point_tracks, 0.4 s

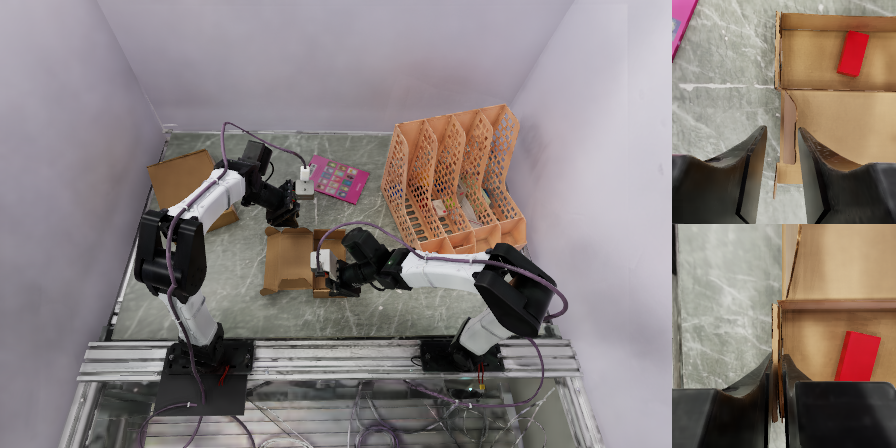R -12 174 948, -75 37 55, -3 -85 53, 8. L -105 -13 962, 71 34 61, 3 86 -52, 29. Camera 943, 4 -52 -85
0: (368.7, 277.8, 0.882)
1: (331.7, 296.3, 0.940)
2: (331.4, 286.2, 0.955)
10: (257.5, 201.7, 0.889)
11: (295.7, 227.1, 0.950)
12: (296.2, 211.2, 0.975)

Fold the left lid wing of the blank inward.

0: (368.7, 277.8, 0.882)
1: (331.6, 294.9, 0.942)
2: (331.4, 287.6, 0.953)
10: (258.9, 206.8, 0.910)
11: (296.1, 232.3, 0.968)
12: (296.7, 216.5, 0.995)
